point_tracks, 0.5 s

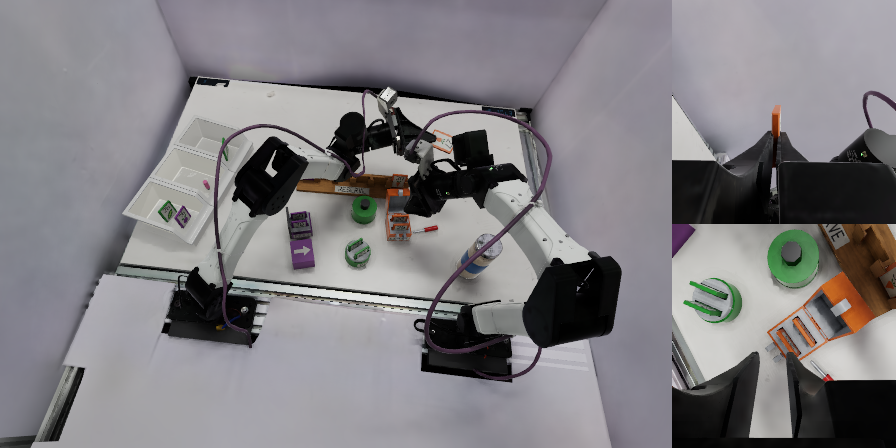R 174 -46 857, -67 5 74, 54 -65 53, 22. L 225 -206 858, 97 -22 -14, -19 -25 -95, 6. Camera 891, 2 -47 -88
0: (455.6, 199.1, 0.768)
1: (405.6, 210.0, 0.846)
2: (413.2, 199.1, 0.868)
10: (380.9, 149.7, 0.874)
11: (430.9, 134.7, 0.846)
12: (430.3, 139.8, 0.870)

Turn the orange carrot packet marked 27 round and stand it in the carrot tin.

0: (500.6, 191.7, 0.762)
1: (447.4, 167.9, 0.804)
2: (452.3, 171.3, 0.840)
10: (382.2, 151.4, 0.878)
11: (431.5, 135.5, 0.852)
12: (431.2, 139.5, 0.871)
